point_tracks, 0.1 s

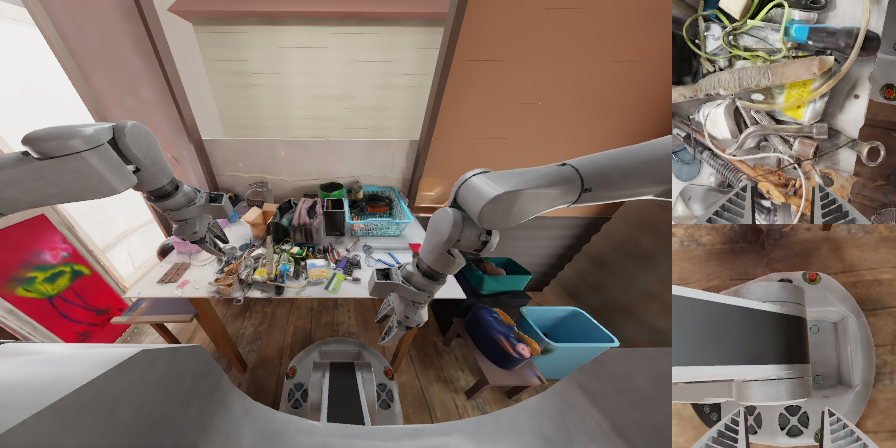R 121 281 497, -25 80 54, 6 -55 83, 47. L -345 71 574, 0 59 81, 17 80 -58, 36. Base. Camera 579, 1 -84 -55
0: (401.8, 304.3, 0.432)
1: (383.9, 343.8, 0.469)
2: (380.2, 317.9, 0.525)
10: (199.9, 224.2, 0.477)
11: (221.4, 255.5, 0.558)
12: (224.6, 239.6, 0.590)
base: (0.000, 0.000, 0.000)

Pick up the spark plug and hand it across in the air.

0: (401.7, 304.2, 0.432)
1: (383.7, 343.6, 0.469)
2: (380.1, 318.0, 0.525)
10: (199.9, 224.2, 0.477)
11: (221.4, 255.4, 0.558)
12: (224.6, 239.6, 0.590)
base: (0.010, 0.000, 0.000)
